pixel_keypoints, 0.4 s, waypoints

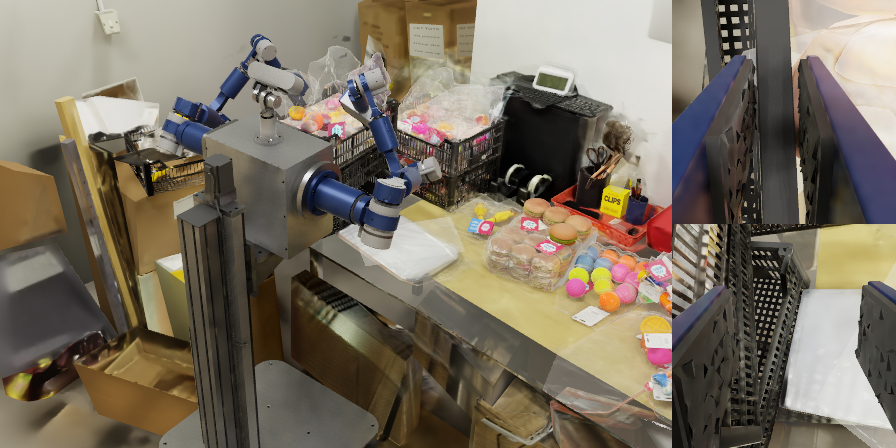R 117 -286 2553, 23 27 93, 74 57 -35, 37. L -119 -406 2884, 42 57 70, 73 24 -64, 13. Base. Camera 1595, 0 -84 -54

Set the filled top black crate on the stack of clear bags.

R530338500530352501546369499 L445292494463329496460328493 B520504497
